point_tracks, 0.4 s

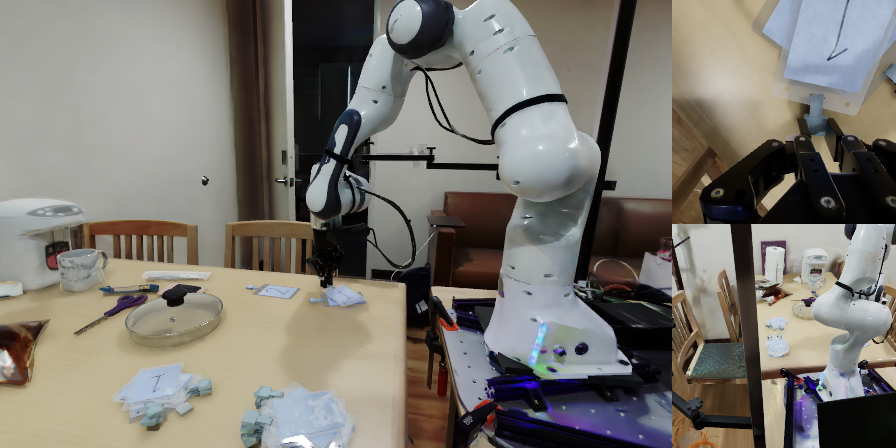R -28 170 998, 0 97 24, -70 17 -69, 21. Camera 417, 1 -97 -23
0: (326.4, 242.9, 0.969)
1: (331.5, 280.1, 1.012)
2: (321.6, 284.0, 0.984)

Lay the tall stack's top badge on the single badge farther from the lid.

0: (326.9, 242.3, 0.967)
1: (330.3, 280.3, 1.004)
2: (323.8, 282.8, 0.986)
